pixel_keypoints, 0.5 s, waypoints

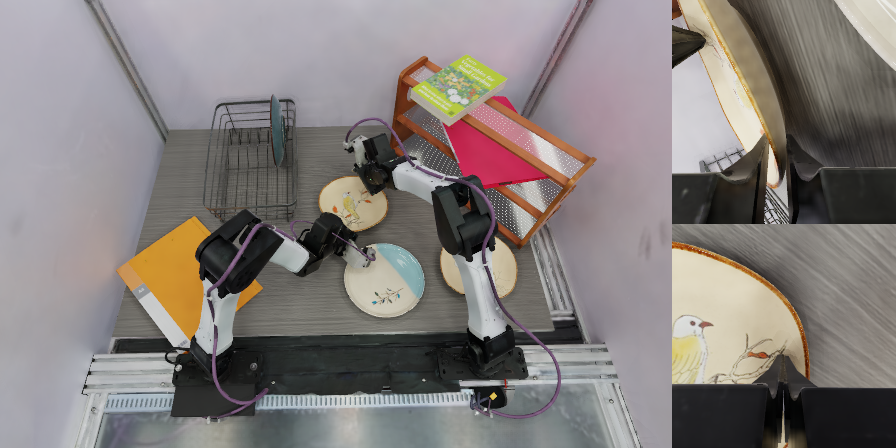R 101 -113 1173, -25 -7 97, 80 -58 16, 0. L 6 -3 1122, 47 -28 84, -33 83 46, 11. Camera 980, -2 -52 -85

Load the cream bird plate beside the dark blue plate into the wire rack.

R550443499532449500537443500 L482514493501498491504490495
